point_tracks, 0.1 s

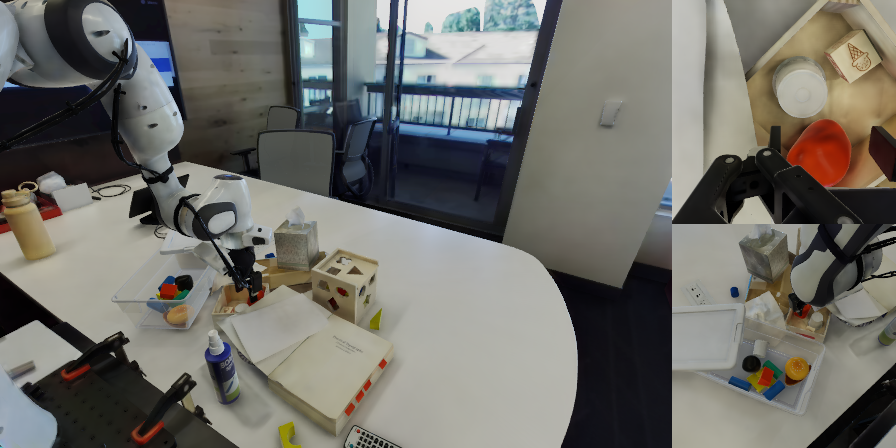R -252 198 949, 1 91 42, -73 -28 62, 67. Camera 666, -1 -89 -45
0: (240.9, 257.7, 0.898)
1: (255.4, 301.0, 0.922)
2: (237.8, 288.3, 0.976)

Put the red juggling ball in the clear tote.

0: (244.9, 263.2, 0.916)
1: (259.9, 305.2, 0.942)
2: (242.1, 292.5, 0.995)
